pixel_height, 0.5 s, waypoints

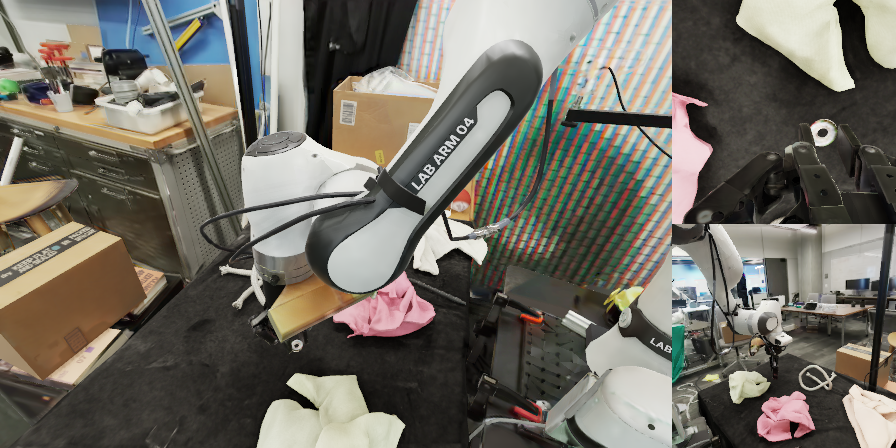R -51 473 343, 2 100 0, -82 1 -57, 20. Camera 540, 2 56 83, 100 -4 0

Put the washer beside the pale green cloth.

R284360029500500501499
